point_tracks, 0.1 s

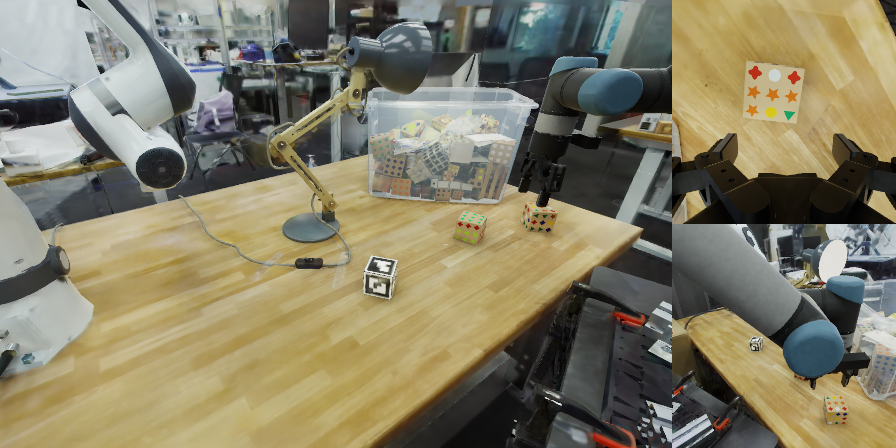R 478 -67 796, -3 89 45, -5 45 -89, 85. Camera 431, -2 -87 -49
0: (547.7, 147.7, 0.742)
1: (521.8, 189.1, 0.843)
2: (542.8, 205.2, 0.749)

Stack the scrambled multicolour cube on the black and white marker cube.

0: (563.9, 144.1, 0.737)
1: (540.0, 184.6, 0.841)
2: (556.5, 201.9, 0.751)
